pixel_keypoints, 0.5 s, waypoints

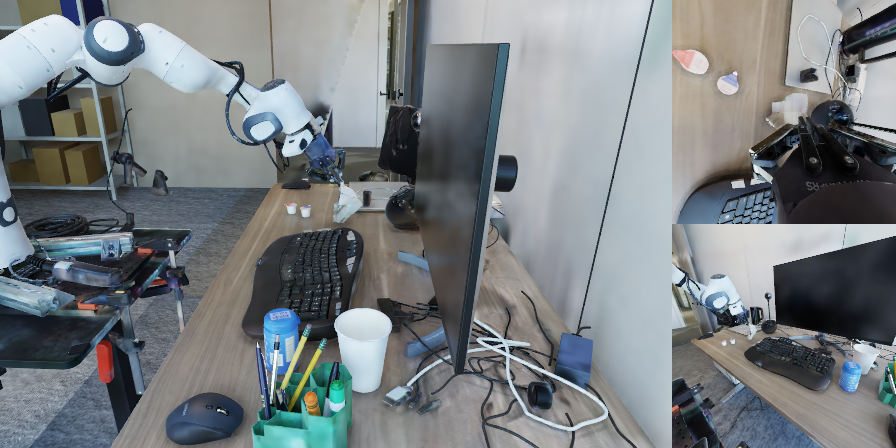R 10 -126 1365, 51 68 52, 83 -54 -11, 8. Camera 513, 0 -93 -36

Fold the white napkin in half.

R462418501481465500487460501
